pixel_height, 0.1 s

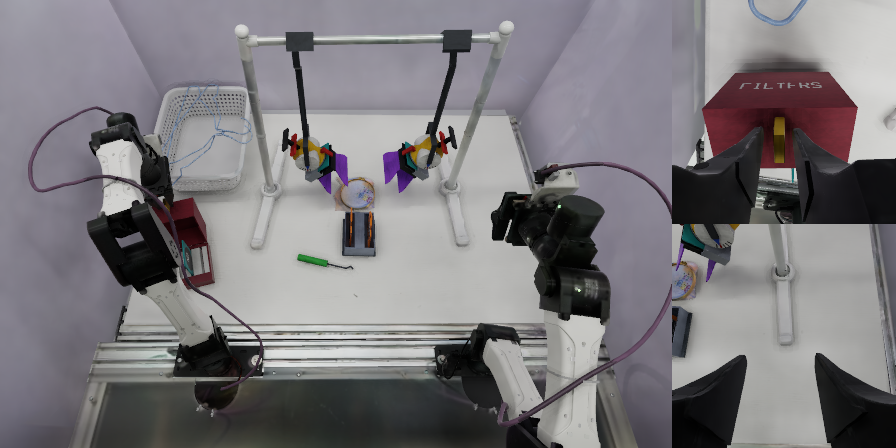R 346 660 402, -2 42 91, 100 0 2, 57. L -421 810 526, -7 97 24, 96 0 28, 27. Camera 956, 0 87 50, 100 0 0

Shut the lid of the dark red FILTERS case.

R510214296500500500499 L164202146500500500495
